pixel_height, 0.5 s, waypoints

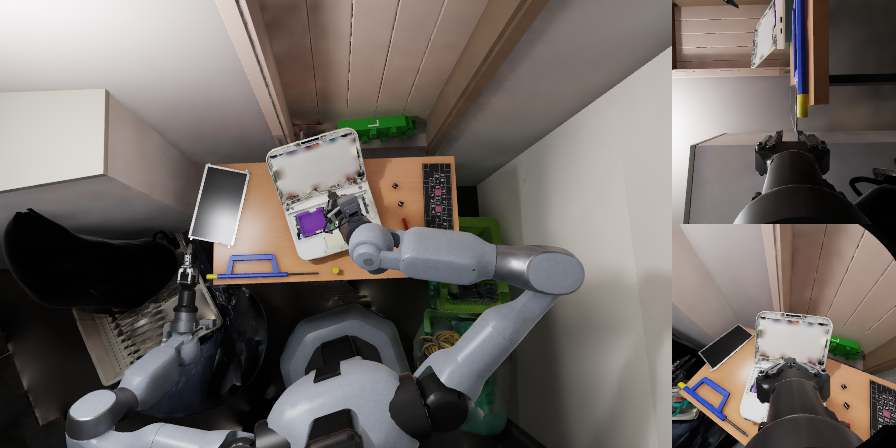R -21 1167 245, -30 76 57, 88 1 47, 0. L -439 1340 112, 4 2 100, 1 100 -2, 31. Camera 1363, 0 99 14, 100 0 0

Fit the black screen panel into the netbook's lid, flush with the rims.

R330193196500500500500 L194247001501500501499
